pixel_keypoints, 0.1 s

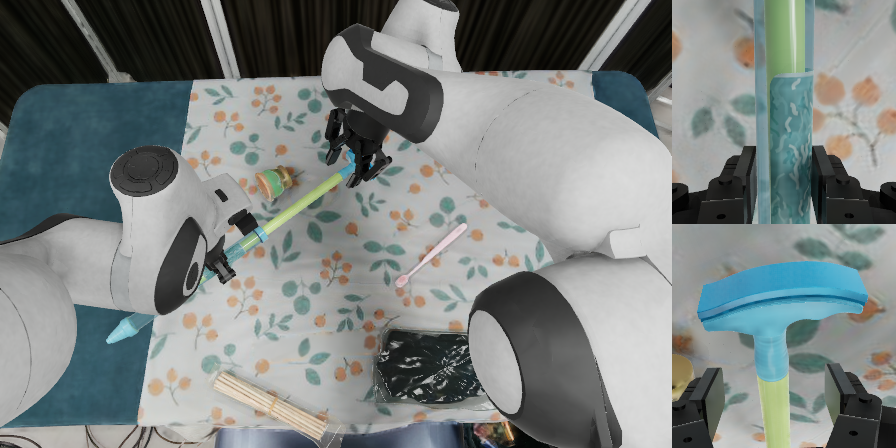R 13 -99 855, -35 59 73, 63 73 -28, 51. L -200 64 800, 0 37 93, 62 73 -29, 25. Camera 863, 0 -37 -93

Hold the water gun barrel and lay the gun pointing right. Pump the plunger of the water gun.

R545309448503368456531414452 L363520500386562504379550495
